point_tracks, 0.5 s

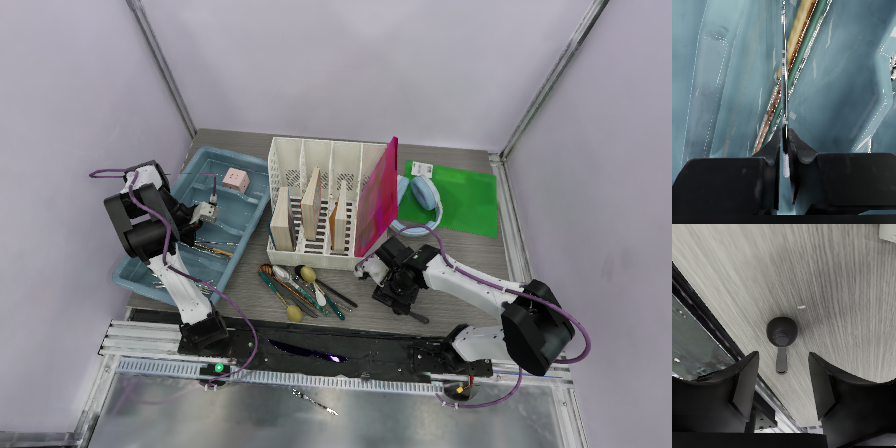R 179 212 955, -16 46 87, 42 -77 48, 53. L -426 53 1042, 42 63 66, 6 70 -71, 6. Camera 978, 2 -51 -86
0: (417.2, 288.2, 0.851)
1: (396.9, 313.3, 0.938)
2: (405.7, 290.1, 0.973)
10: (163.1, 215.7, 0.963)
11: (192.0, 244.8, 1.033)
12: (194.0, 238.5, 1.051)

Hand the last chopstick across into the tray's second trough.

0: (417.3, 288.3, 0.851)
1: (397.0, 313.6, 0.937)
2: (405.8, 290.0, 0.973)
10: (164.9, 219.3, 0.981)
11: (193.9, 247.5, 1.048)
12: (195.6, 242.7, 1.063)
